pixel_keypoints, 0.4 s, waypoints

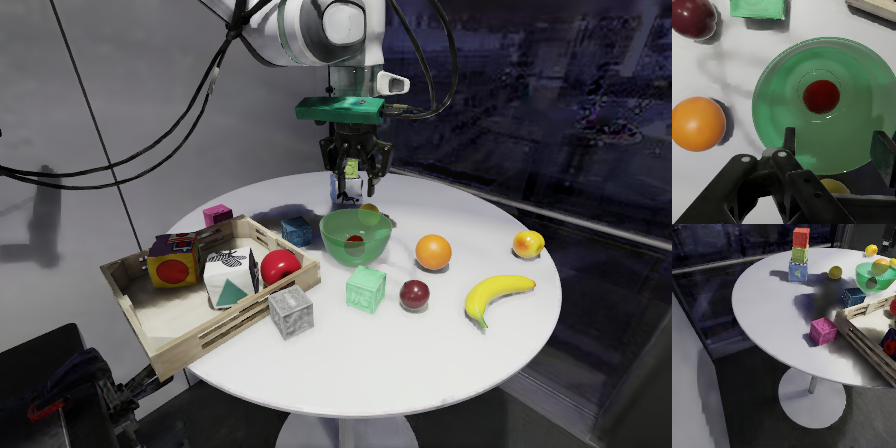R 40 -68 617, 4 88 48, -89 -19 41, 58. Camera 401, -1 -88 -48

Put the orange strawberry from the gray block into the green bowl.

R522357509537454511504445504
